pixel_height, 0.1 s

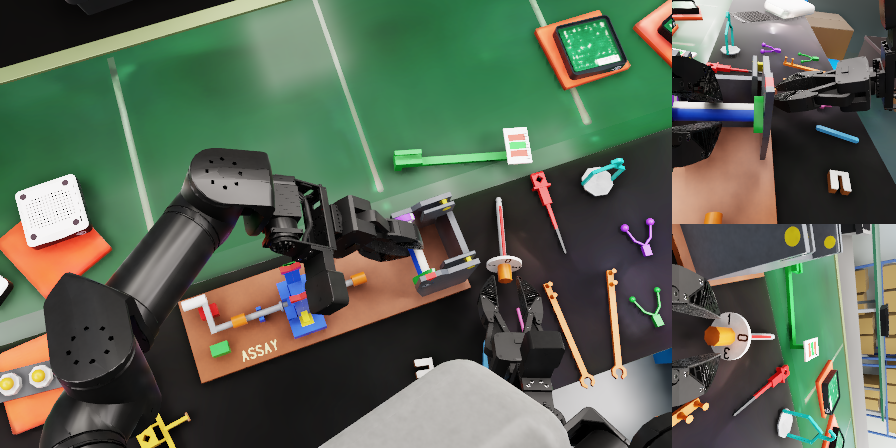R 269 1105 240, 3 44 90, 100 0 -3, 35. L 114 1026 275, 74 67 -3, -66 72 -23, 19. Camera 1142, 0 96 29, 100 0 0

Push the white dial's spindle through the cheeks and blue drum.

R505279035500500501501 L412247115500500500486
